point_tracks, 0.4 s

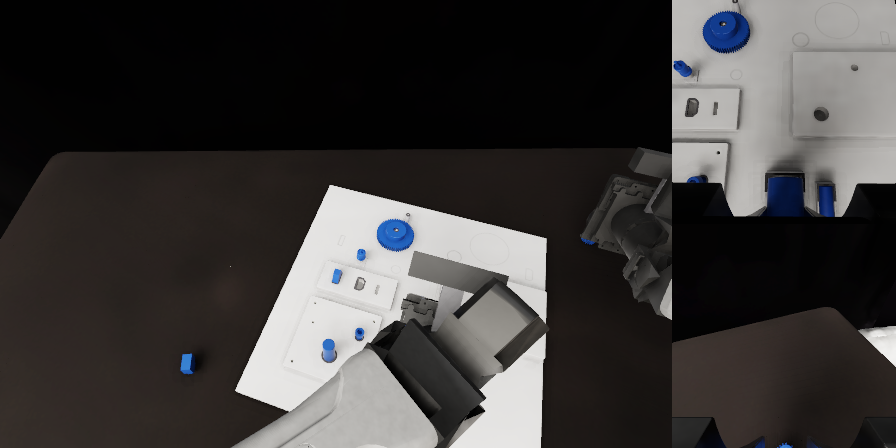R 424 0 629, 32 -42 85, 93 28 -22, 36. L 105 180 500, 19 5 98, 95 25 -19, 29. Camera 559, -1 -59 -80
0: (626.3, 261.8, 0.527)
1: (584.7, 219.0, 0.635)
2: (623.1, 229.0, 0.623)
10: (422.7, 405.7, 0.382)
11: (439.4, 374.0, 0.495)
12: (400.9, 361.5, 0.504)

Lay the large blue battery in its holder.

0: (616.2, 270.6, 0.549)
1: (576.6, 229.6, 0.659)
2: (613.0, 239.5, 0.647)
10: (419.9, 405.7, 0.393)
11: (426.0, 368.8, 0.509)
12: (410.7, 363.7, 0.513)
